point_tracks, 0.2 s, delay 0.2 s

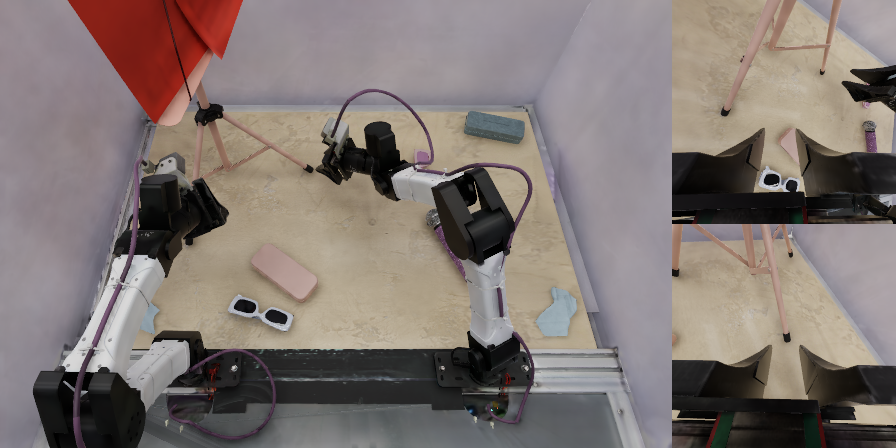R -32 -157 1052, -85 -24 48, 40 -87 28, 46. L -263 -20 900, 9 -36 93, 91 -34 -22, 47. Camera 944, 0 -49 -87
0: (365.7, 169.2, 0.995)
1: (317.8, 171.9, 1.043)
2: (328.7, 150.0, 1.061)
10: (189.3, 236.3, 0.789)
11: (226.1, 208.9, 0.893)
12: (199.4, 219.9, 0.908)

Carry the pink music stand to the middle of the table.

0: (347.6, 165.3, 1.038)
1: (300.2, 168.9, 1.072)
2: (308.1, 145.6, 1.085)
10: (180.6, 223.4, 0.803)
11: (217.5, 186.2, 0.888)
12: (191.6, 193.6, 0.909)
